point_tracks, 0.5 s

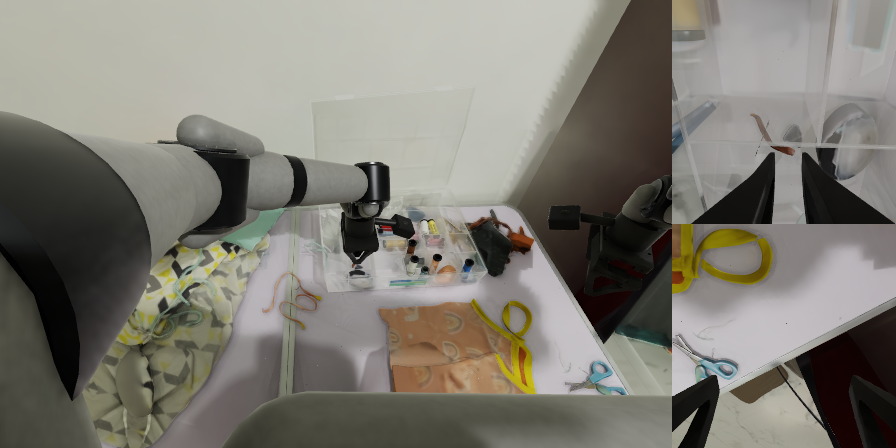R 446 84 576, -2 70 72, 50 -62 61, 83. L 46 72 727, -1 71 71, 7 71 -70, 17. Base. Camera 607, 1 -70 -72
0: (639.6, 224.4, 0.490)
1: (592.2, 294.6, 0.545)
2: (593.6, 252.5, 0.608)
10: (360.3, 217.6, 0.642)
11: (357.9, 263.7, 0.714)
12: (356.0, 250.7, 0.740)
base: (0.000, 0.000, 0.000)

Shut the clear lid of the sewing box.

0: (639.6, 224.4, 0.490)
1: (592.2, 294.8, 0.544)
2: (593.6, 252.2, 0.608)
10: (362.2, 216.1, 0.639)
11: (360.1, 262.6, 0.711)
12: (358.2, 249.1, 0.737)
